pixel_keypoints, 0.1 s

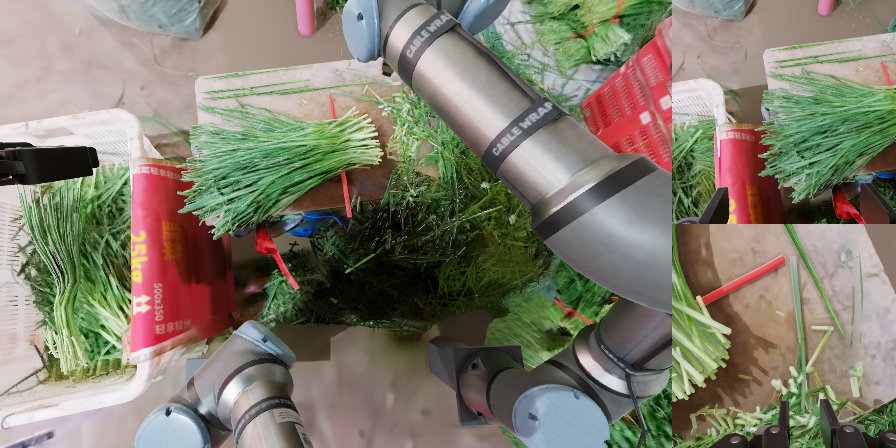R 122 -362 685, -4 19 98, 31 -93 20, 24. L -305 -72 321, -4 -29 96, 100 -1 4, 87. Camera 738, 2 -22 -98

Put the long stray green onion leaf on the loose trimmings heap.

R554195537541276529546249532
